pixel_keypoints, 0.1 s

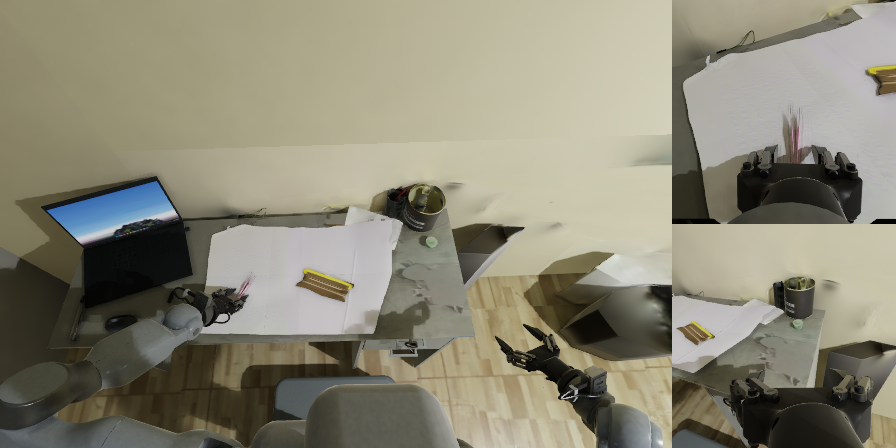R 462 285 948, -31 -36 88, 93 -30 21, 89. L -325 235 1219, 28 -13 95, 90 38 -22, 50. Camera 1194, 0 -49 -87

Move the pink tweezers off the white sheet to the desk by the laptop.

L384620500413609501398598499
